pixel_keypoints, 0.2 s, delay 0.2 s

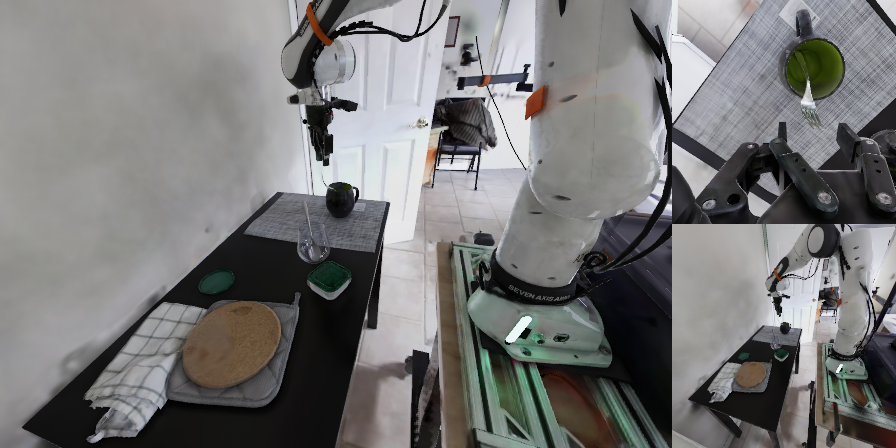R -44 -206 826, 5 84 54, 42 47 -78, 52. Camera 479, -4 -84 -54

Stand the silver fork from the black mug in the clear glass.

R485369519481419517495430519
